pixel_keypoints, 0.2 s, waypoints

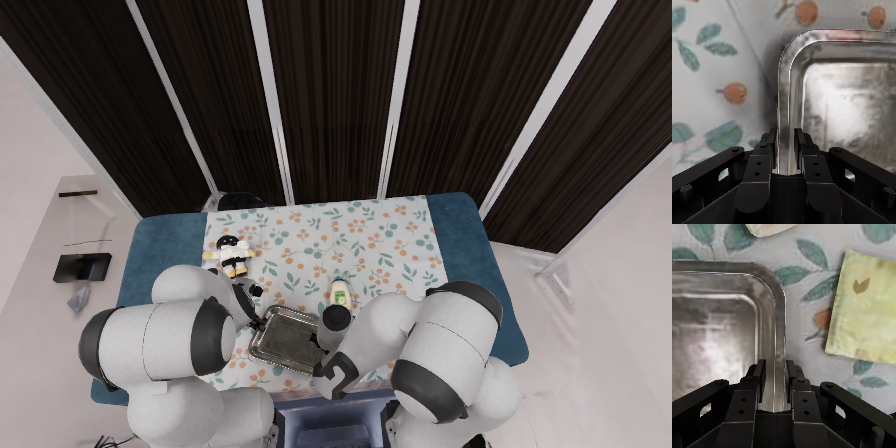R -21 400 1136, -7 53 84, 95 30 -11, 18. L -256 341 1180, 25 61 75, 91 11 -39, 16. Camera 1201, -1 -56 -83

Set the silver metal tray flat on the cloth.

R495672505490685503496688505 L407628506425651508421650503
